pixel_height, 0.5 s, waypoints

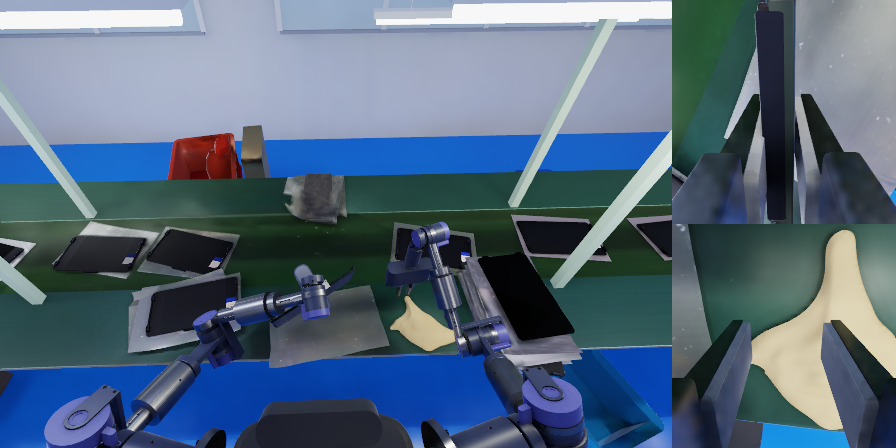R 250 1122 695, -1 100 0, 98 1 17, 31. L -80 1034 623, -6 91 40, 54 37 -76, 9. Camera 1255, 0 73 68, 100 0 0

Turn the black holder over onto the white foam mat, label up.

R402292134500499500501 L324318119557533543491
